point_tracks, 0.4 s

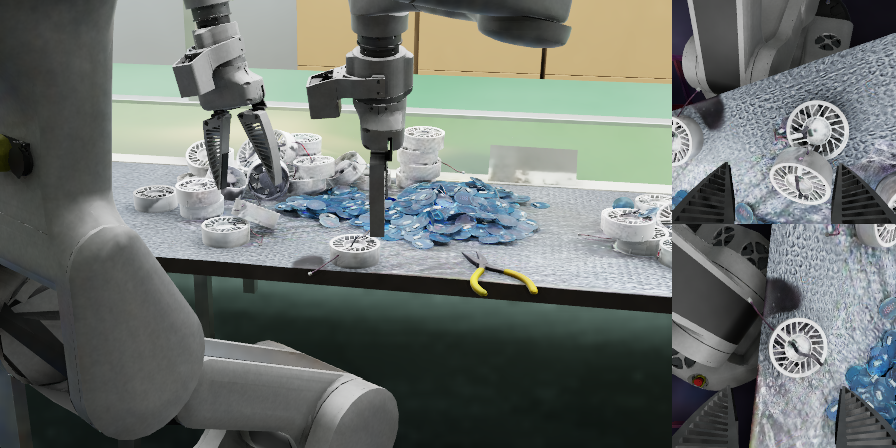R 62 -21 1296, 3 86 52, 9 -52 85, 95. L -137 -70 1414, 19 95 24, -85 4 52, 95. Camera 515, 0 -94 -34
0: (378.8, 133.2, 1.234)
1: (377.1, 230.6, 1.247)
2: (381.2, 189.9, 1.345)
10: (231.0, 103.2, 1.385)
11: (219.0, 181.4, 1.444)
12: (278.3, 176.4, 1.384)

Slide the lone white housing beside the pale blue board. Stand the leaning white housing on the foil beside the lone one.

0: (351.0, 138.0, 1.288)
1: (365.2, 230.6, 1.279)
2: (350.1, 203.4, 1.386)
10: (262.8, 100.6, 1.413)
11: (236.2, 168.3, 1.485)
12: (281.8, 183.7, 1.406)
